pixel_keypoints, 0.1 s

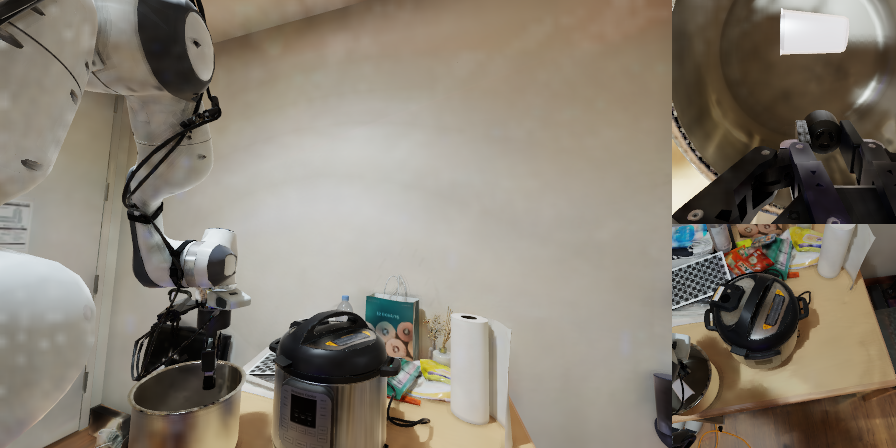R -297 361 638, -4 100 -7, -30 6 95, 27. Camera 487, 4 -100 8

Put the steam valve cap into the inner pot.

R378682498374764518374757477
